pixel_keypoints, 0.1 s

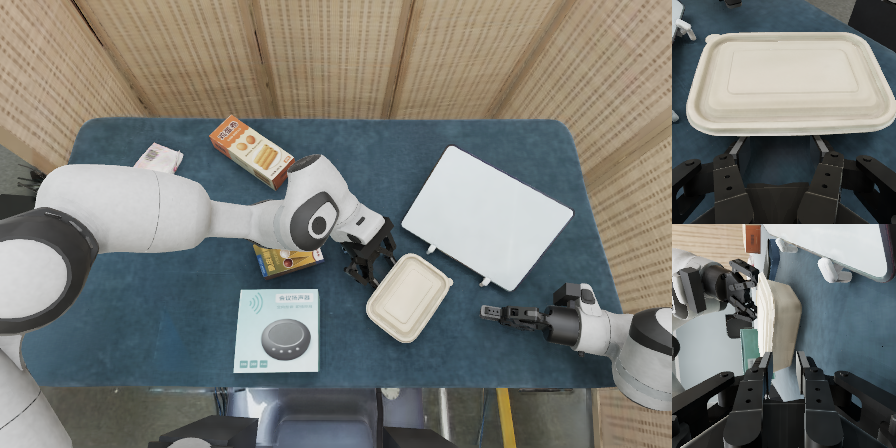R 331 192 766, -94 -11 32, 25 41 88, 22. L 110 113 822, 52 69 51, -64 71 -31, 53. Camera 839, 1 -37 -93

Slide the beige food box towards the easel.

R716649500654630496652637504 L535525507548597505570561504
